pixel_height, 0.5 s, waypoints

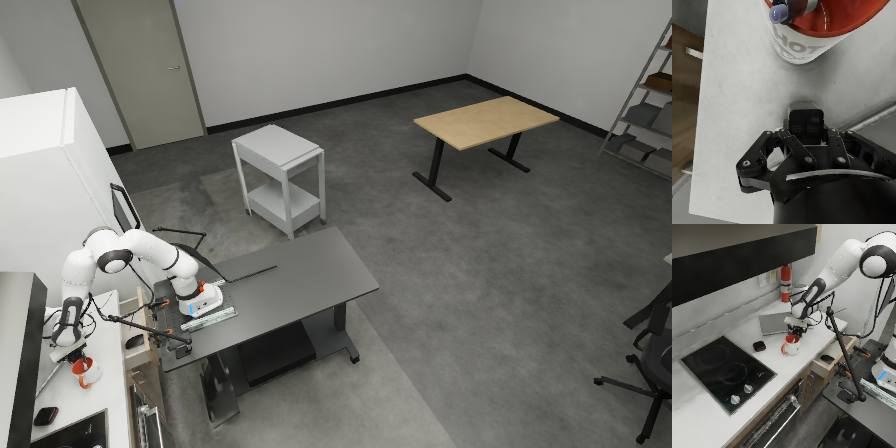R -1223 1567 856, 0 100 0, -65 0 -76, 49. Camera 1584, 0 65 76, 100 0 0

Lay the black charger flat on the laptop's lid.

R058348070501500500460
